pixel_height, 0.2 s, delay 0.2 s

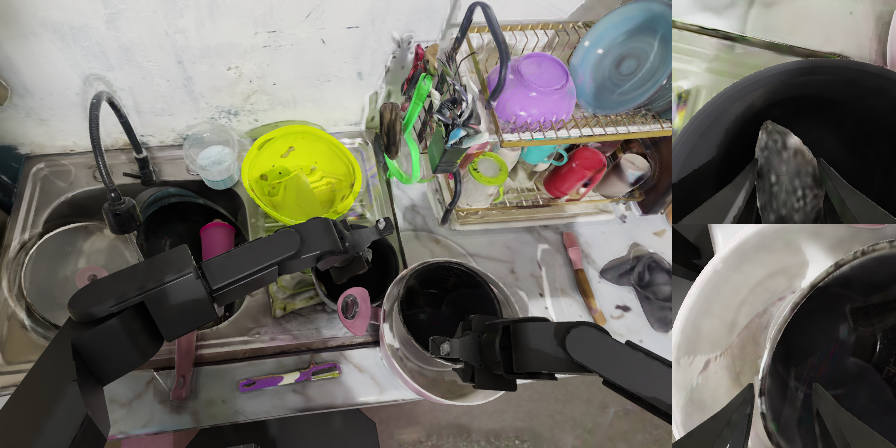R 245 697 118, -25 96 11, 5 -10 99, 39. L 96 781 314, 47 87 18, 35 1 -94, 39. Camera 823, 6 89 45, 100 -7 0

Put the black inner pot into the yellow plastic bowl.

R453363108495499500490 L360264030499500500484
